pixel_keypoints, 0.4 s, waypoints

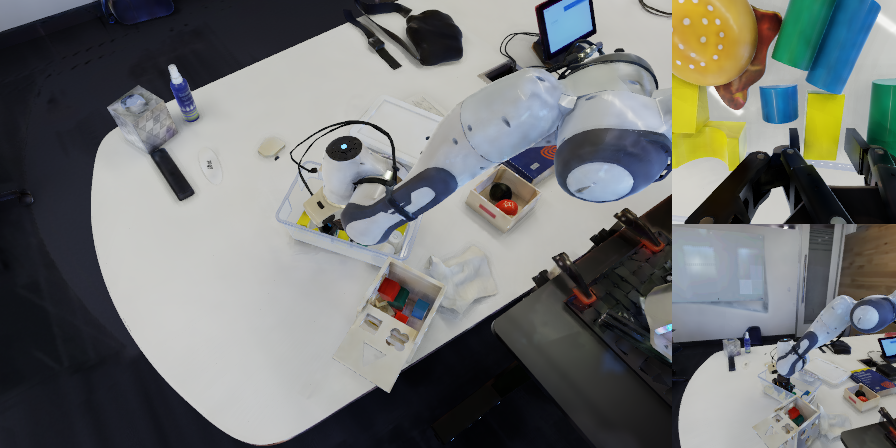R 17 41 1096, 0 54 84, 97 19 -12, 44. Camera 968, -1 -53 -85

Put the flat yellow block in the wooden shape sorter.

R505486504495521503516528504
